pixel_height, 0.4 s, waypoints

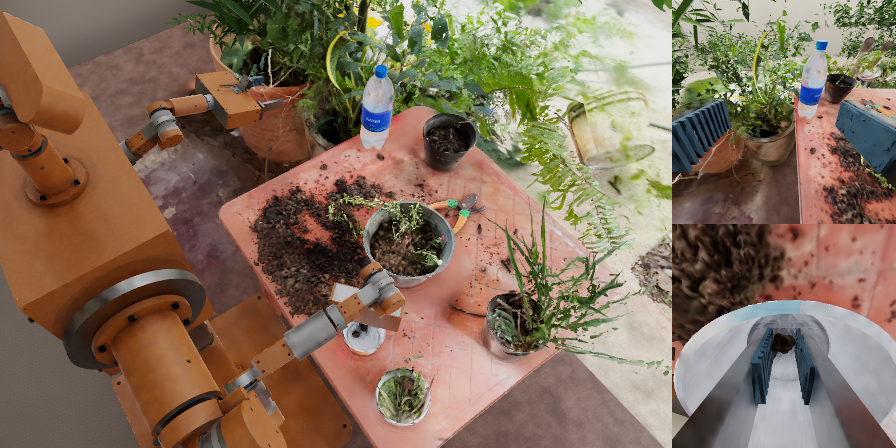R 70 1157 430, 0 100 0, 97 0 -26, 17. L -170 907 955, 76 34 56, 59 1 -81, 88. Camera 1189, 0 85 53, 100 0 0

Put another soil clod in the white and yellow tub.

R364327038500501499515 L268092282500500500500
